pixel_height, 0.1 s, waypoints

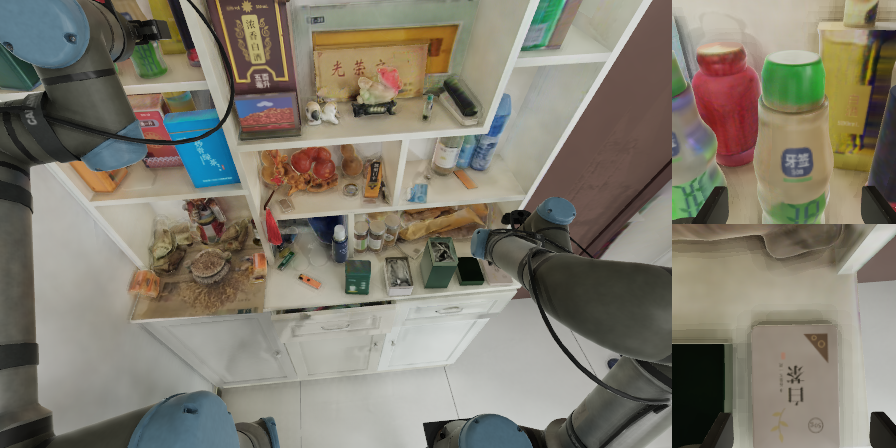R 517 903 578, 0 98 17, 100 0 2, 88. L -372 227 632, -24 35 91, 97 0 25, 87. Camera 972, -2 77 64, 100 2 0

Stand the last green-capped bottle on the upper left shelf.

R503263068500500500499 L126032757500500500501
